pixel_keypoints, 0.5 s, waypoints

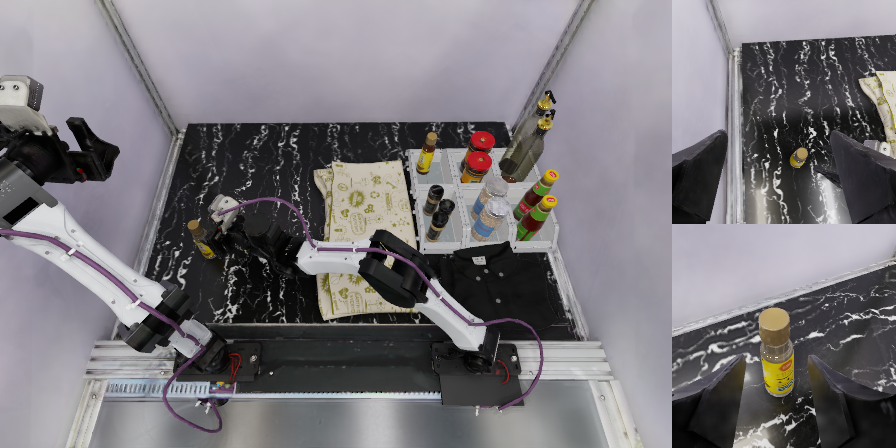R -307 17 925, -91 -30 27, 40 -79 47, 54. L -420 -130 638, 10 -66 74, 100 7 -7, 86. Camera 951, -1 -51 -86

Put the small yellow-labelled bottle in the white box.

R399529532352525542367494537 L204447500282387501222382500
